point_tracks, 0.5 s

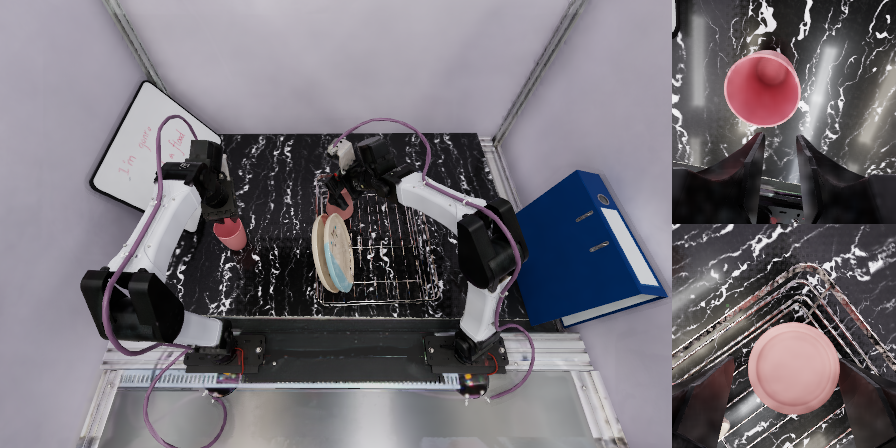R 10 -98 885, -67 -8 74, 55 -71 43, 86. L -283 -17 806, -9 13 99, 98 -16 11, 27. Camera 854, -1 -51 -86
0: (371.1, 189.5, 0.796)
1: (329.2, 202.4, 0.862)
2: (349.4, 177.9, 0.908)
10: (214.1, 209.1, 0.687)
11: (236.9, 216.0, 0.808)
12: (218.8, 218.8, 0.803)

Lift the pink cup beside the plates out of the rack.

0: (369.6, 188.5, 0.805)
1: (330.4, 198.9, 0.876)
2: (347.8, 178.6, 0.913)
10: (214.1, 209.1, 0.687)
11: (237.0, 216.0, 0.808)
12: (218.7, 218.8, 0.803)
